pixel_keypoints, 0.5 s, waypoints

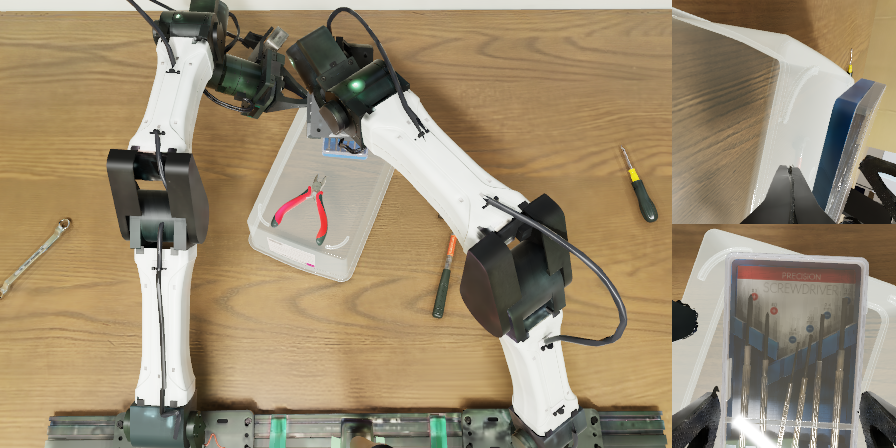R 18 -161 854, 1 -14 99, 100 4 0, 69. L -48 -198 898, 87 18 46, 49 -28 -82, 0. Camera 898, 0 -32 -95

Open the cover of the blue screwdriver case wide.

R511339512484344511538346510 L411282501484312502479320502
